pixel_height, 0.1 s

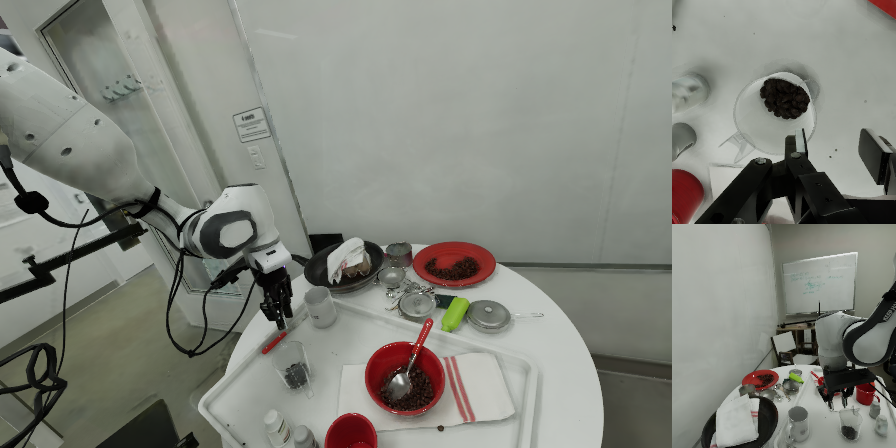R -237 444 515, -2 99 -12, 15 12 98, 40. Camera 597, -10 39 91, 97 24 0

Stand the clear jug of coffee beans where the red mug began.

R290325133500500500501
